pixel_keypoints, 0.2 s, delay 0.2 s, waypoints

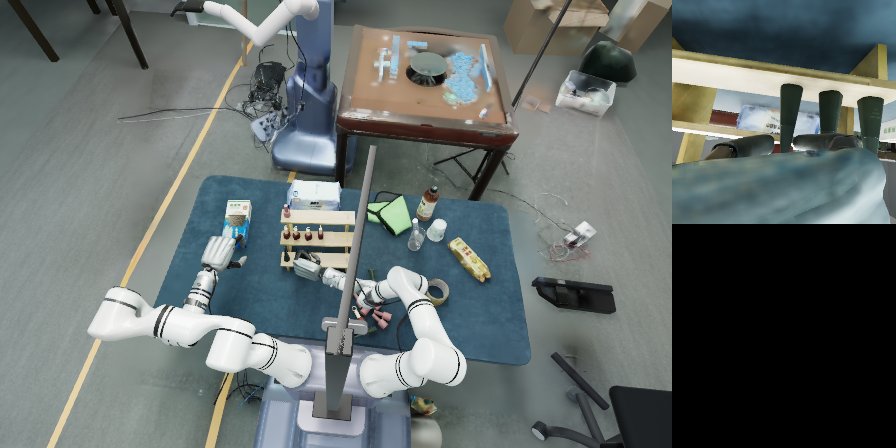R -108 117 1368, 3 -44 90, -99 8 7, 17, tips -2 102 117, -12 123 141, -19 82 91, -37 86 78, -52 84 64. L -302 90 1149, 42 8 90, -13 -98 15, 27, tips -30 93 118, -27 116 153, -7 83 92, 3 93 75, 22 92 73. Camera 1327, 2 -54 -84

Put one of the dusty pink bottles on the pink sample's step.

R469572491479545491467546492t500500499i500499500 L385544507411531507412556506t500500499i500499500
